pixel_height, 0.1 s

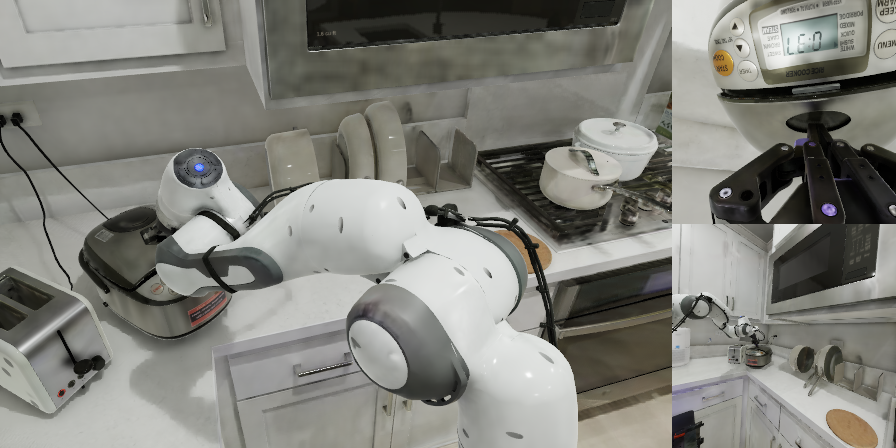R -343 584 773, -41 76 51, -77 1 -64, 0. Camera 810, 0 58 81, 100 0 0

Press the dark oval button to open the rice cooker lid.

R175245209498500499499
